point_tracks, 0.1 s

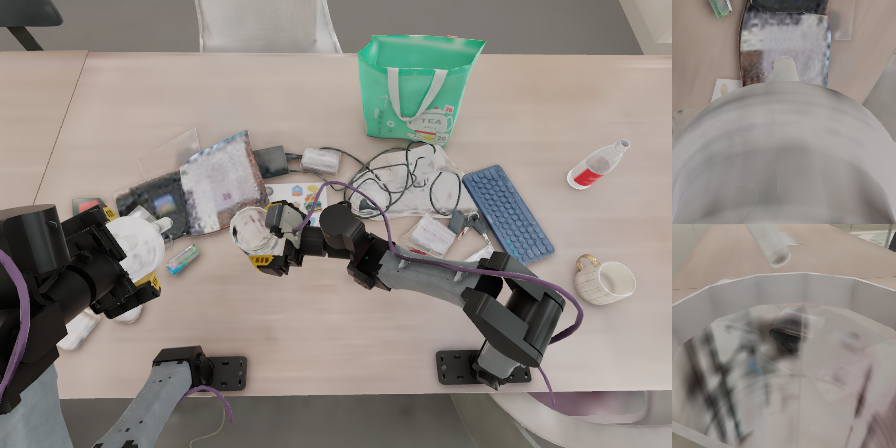R -148 24 699, -98 -8 19, 15 -92 36, 82. L -307 38 528, -6 -26 96, -42 -87 -27, 90. Camera 850, 1 -38 -93
0: (319.7, 241.7, 0.675)
1: (254.1, 261.1, 0.680)
2: (265.9, 212.3, 0.717)
10: (76.4, 284.2, 0.412)
11: (106.3, 216.9, 0.513)
12: (148.9, 280.4, 0.542)

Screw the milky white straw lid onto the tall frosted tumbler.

0: (306.4, 258.1, 0.682)
1: (243.4, 254.9, 0.705)
2: (267.5, 216.8, 0.737)
10: (76.4, 284.1, 0.412)
11: (107.6, 218.9, 0.514)
12: (147.6, 278.6, 0.542)
